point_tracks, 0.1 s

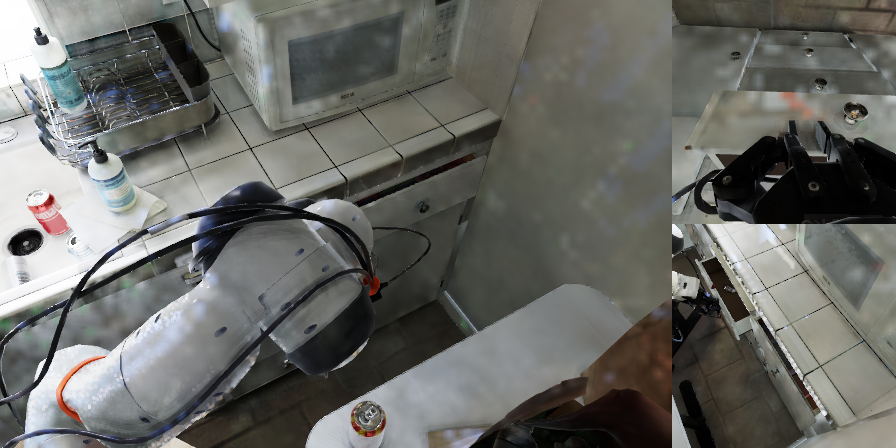R -51 130 1223, -24 23 94, -87 38 -31, 30. Camera 1077, 0 -63 -78
0: (325.4, 272.0, 1.110)
1: (323.7, 275.1, 1.231)
2: (304.9, 284.0, 1.216)

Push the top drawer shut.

0: (314.4, 254.7, 1.151)
1: (312.1, 253.7, 1.273)
2: (293.5, 261.9, 1.258)
